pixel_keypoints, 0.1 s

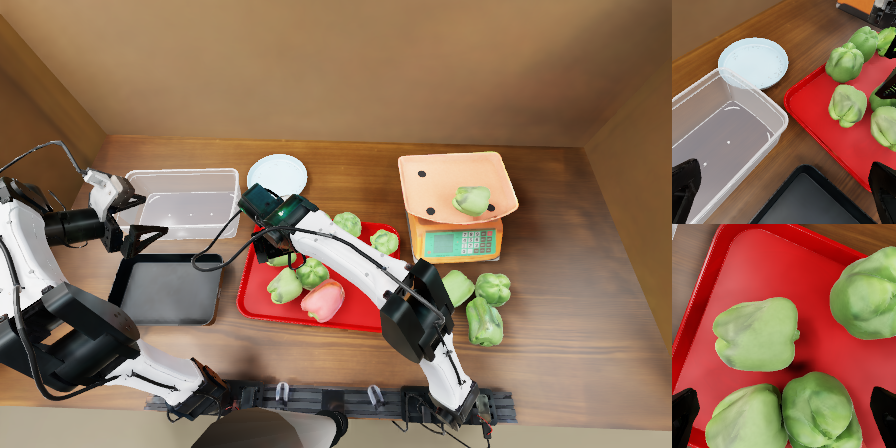R -110 46 774, -11 19 98, 95 -26 16, 95. L -375 -18 664, 61 -18 77, 67 64 -38, 96. Camera 845, 0 -48 -88

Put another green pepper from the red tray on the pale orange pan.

R438527509418547510468525507 L243503500330516498302460501
